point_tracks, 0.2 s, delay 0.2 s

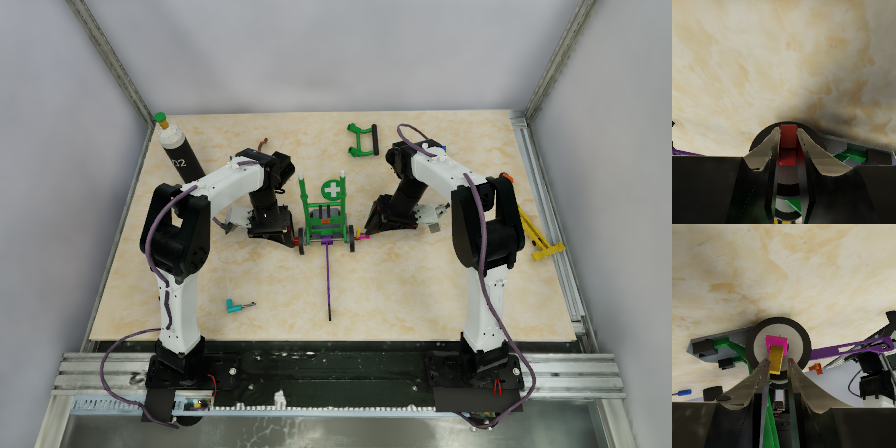R 88 14 1001, -31 66 69, 4 73 -68, 14. L -118 45 1023, 6 69 72, -4 -72 69, 14. Camera 946, -4 -49 -87
0: (391.5, 194.8, 0.919)
1: (371.2, 224.6, 1.012)
2: (372.6, 234.7, 0.989)
10: (281.4, 207.4, 0.936)
11: (288.9, 236.9, 1.034)
12: (288.4, 247.1, 1.011)

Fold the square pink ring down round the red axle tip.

0: (391.5, 197.6, 0.927)
1: (371.0, 226.8, 1.020)
2: (372.4, 236.8, 0.998)
10: (281.4, 207.4, 0.936)
11: (288.9, 238.9, 1.029)
12: (288.6, 244.9, 1.016)
